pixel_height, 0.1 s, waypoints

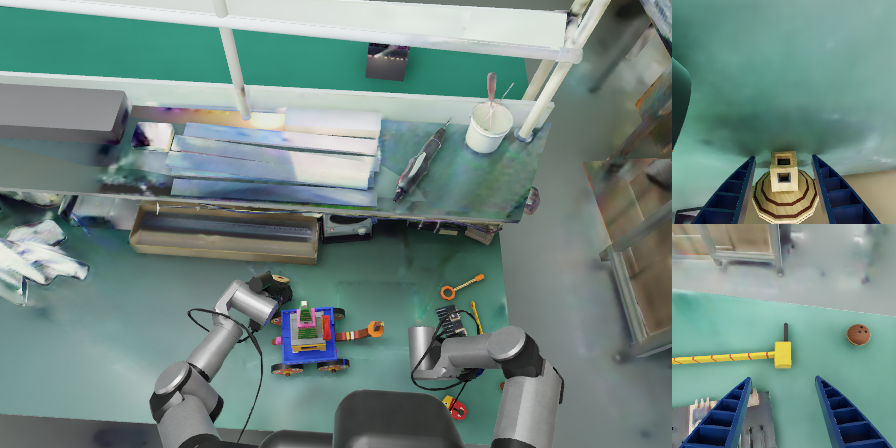R 423 1316 251, 70 70 12, 13 3 -99, 54. L -145 1338 465, 14 88 45, -95 -1 31, 47. Camera 1356, 2 89 45, 100 -2 0

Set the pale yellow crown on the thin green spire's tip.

R478357041500500500501 L278286018500499498498
